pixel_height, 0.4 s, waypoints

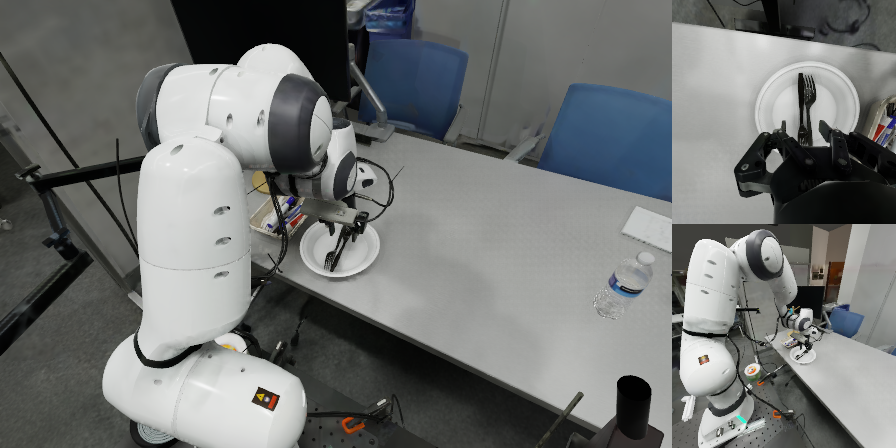R -41 792 733, -1 100 -1, -92 -1 40, 62. Camera 866, -6 71 70, 100 8 0

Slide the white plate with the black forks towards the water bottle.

R344245031501500499527
